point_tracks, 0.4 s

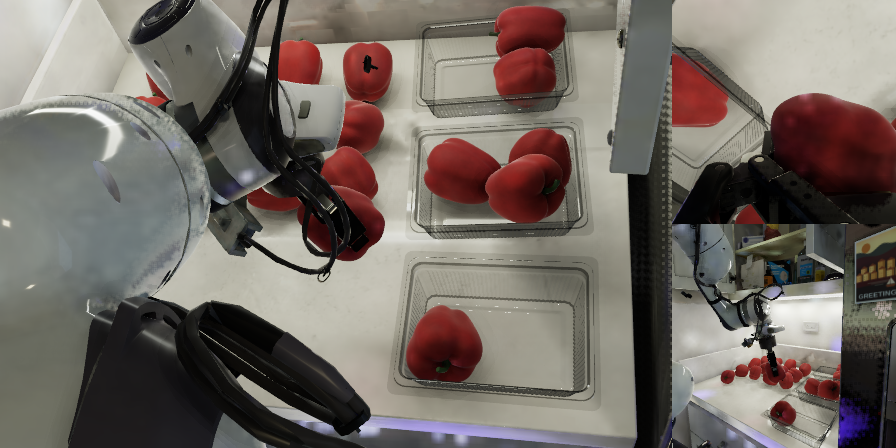R 7 1 880, 44 50 75, -52 -53 67, 74. Camera 848, -21 -56 -80
0: (292.0, 167.2, 0.790)
1: (363.8, 247.5, 0.849)
2: (321.2, 204.1, 0.911)

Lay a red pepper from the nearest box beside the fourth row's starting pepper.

0: (233.6, 178.4, 0.821)
1: (307.3, 233.3, 0.895)
2: (284.5, 209.3, 0.930)
